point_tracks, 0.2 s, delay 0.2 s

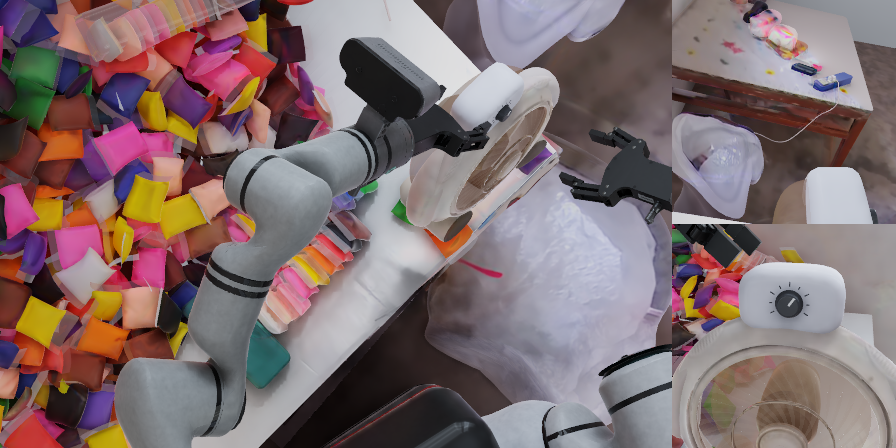R 316 -81 1052, -65 -36 67, 59 -79 15, 64. L 138 -127 953, 60 -31 74, 70 65 -31, 64. Camera 1223, 0 -21 -98
0: (674.6, 190.7, 0.972)
1: (568.5, 185.8, 1.046)
2: (604.8, 133.4, 1.059)
10: (399.1, 136.9, 0.865)
11: (484.7, 135.4, 0.940)
12: (429.8, 90.7, 0.966)

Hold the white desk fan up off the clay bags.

10: (417.0, 129.3, 0.891)
11: (499.0, 128.9, 0.967)
12: (445.2, 85.6, 0.993)
